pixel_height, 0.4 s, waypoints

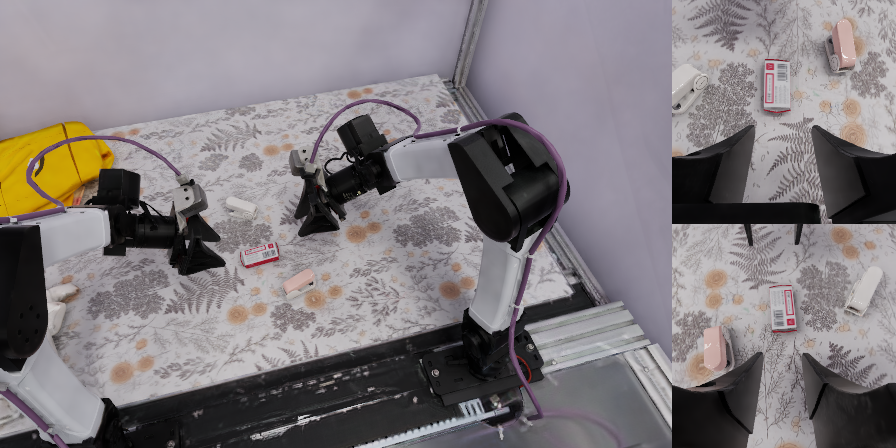R -67 703 510, -88 42 -23, -25 1 97, 40. L -222 718 461, 85 46 26, 32 -8 -94, 56. Camera 795, 0 81 58, 100 0 0

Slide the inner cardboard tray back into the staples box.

R301222092500500500501 L216240092507501498501
